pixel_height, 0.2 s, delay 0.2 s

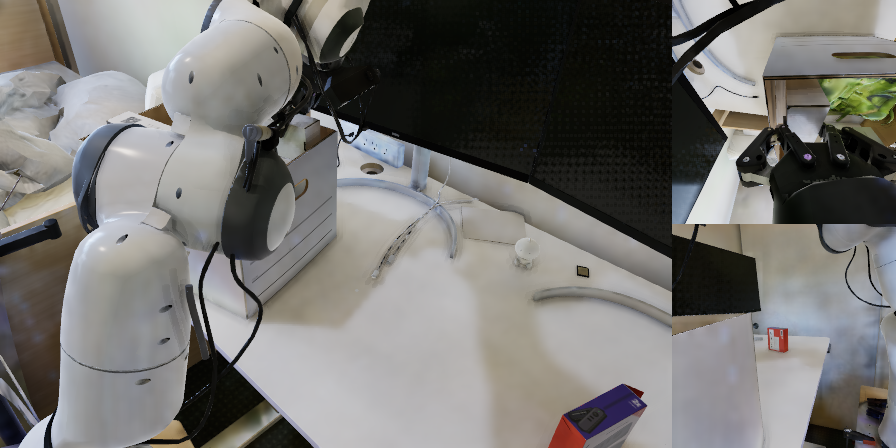R -93 461 951, -36 90 23, -55 -1 -83, 51. Camera 734, 0 59 80, 100 0 0

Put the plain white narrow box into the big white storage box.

R288126274502499501461
